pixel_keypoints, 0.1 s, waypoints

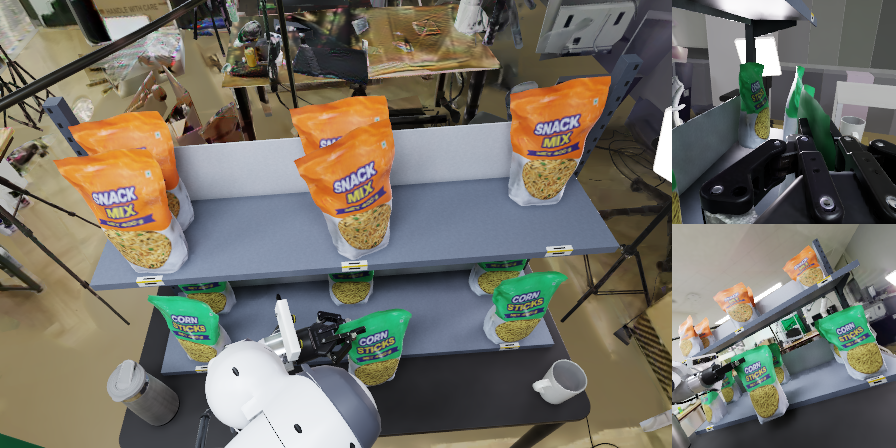R 54 241 941, 94 -28 17, 32 70 -64, 17. Camera 1182, -5 -64 -77

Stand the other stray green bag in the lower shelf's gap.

R467643540512615532515626545
